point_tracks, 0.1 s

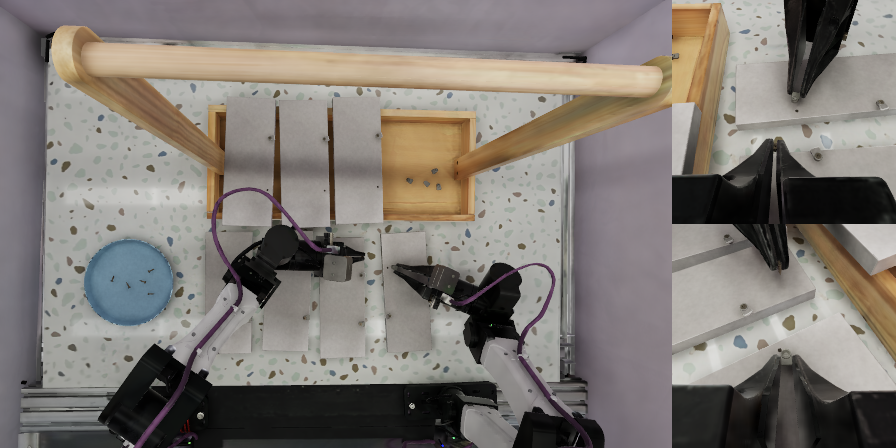R 134 95 865, -91 -37 20, 39 -92 6, 9. L 46 64 834, 97 5 24, -4 100 -3, 5. Camera 900, 5 -1 -100
0: (457.2, 293.8, 0.841)
1: (398.3, 276.6, 0.864)
2: (403.7, 263.6, 0.866)
10: (299.3, 254.3, 0.805)
11: (358.9, 262.6, 0.834)
12: (359.4, 250.1, 0.835)

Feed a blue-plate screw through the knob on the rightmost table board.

0: (457.2, 294.0, 0.840)
1: (398.7, 275.9, 0.863)
2: (403.1, 265.0, 0.864)
10: (299.3, 254.3, 0.805)
11: (358.9, 261.3, 0.834)
12: (359.4, 251.3, 0.834)
